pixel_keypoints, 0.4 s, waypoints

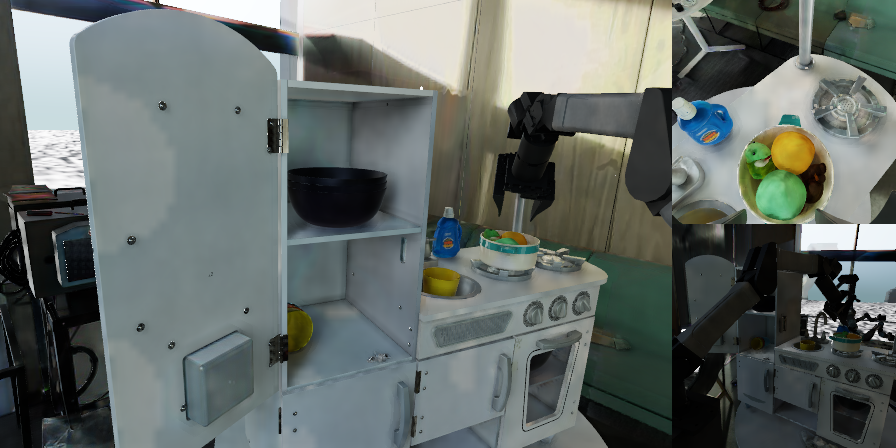R 375 -21 867, 16 51 85, 95 16 -27, 59. Camera 323, 3 -97 -23

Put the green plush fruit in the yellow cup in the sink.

R684462540655503536691511537
